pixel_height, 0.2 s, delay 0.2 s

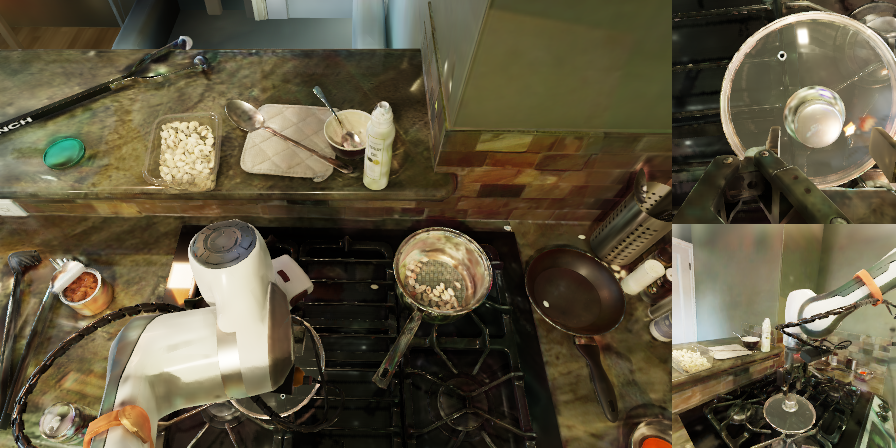R -123 722 215, -1 100 -2, -99 -1 13, 68. Camera 875, -1 84 54, 100 1 0

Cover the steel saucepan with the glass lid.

R270356115502499499501
